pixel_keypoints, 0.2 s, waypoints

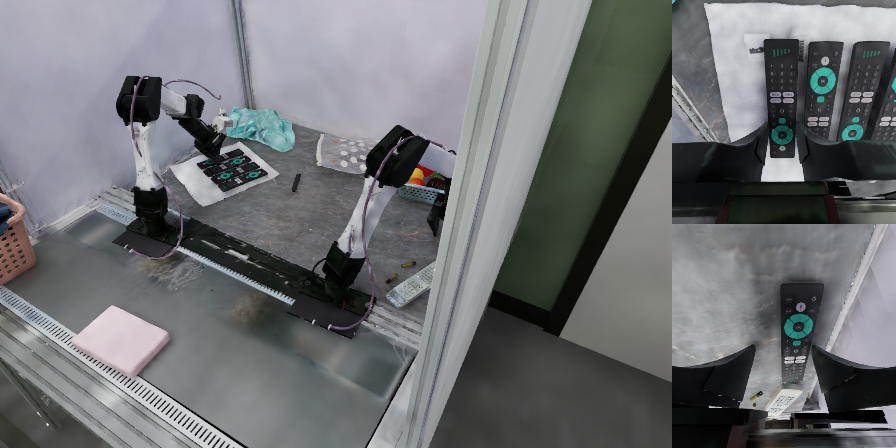R 347 31 1350, 20 63 75, 87 24 -43, 88. L -453 -246 1666, 43 44 79, 62 50 -61, 44. Camera 902, 0 -77 -64

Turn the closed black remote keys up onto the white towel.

R614476500596507502634522499 L357373500380403508378400492
